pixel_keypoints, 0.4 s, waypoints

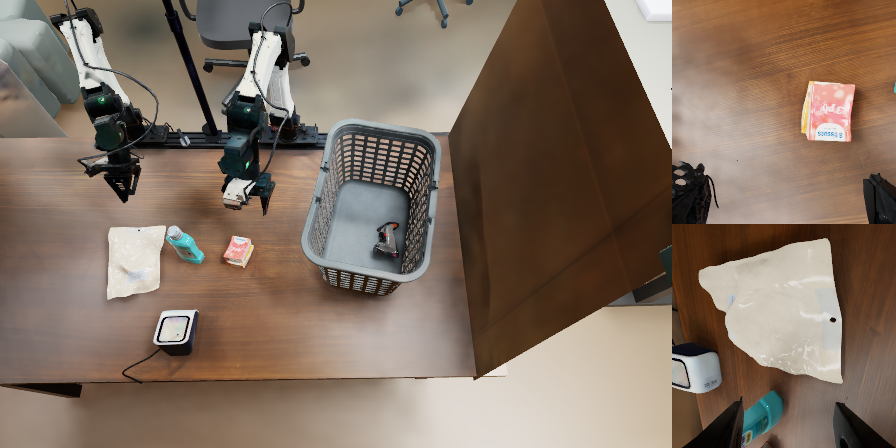R -589 -87 1216, 0 93 37, -2 -37 93, 45. L -222 -44 1111, -8 81 58, -98 -16 9, 78. Camera 1192, 1 -45 -89

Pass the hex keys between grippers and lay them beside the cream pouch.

R285392500287461497299448503 L451351412430422402467431403
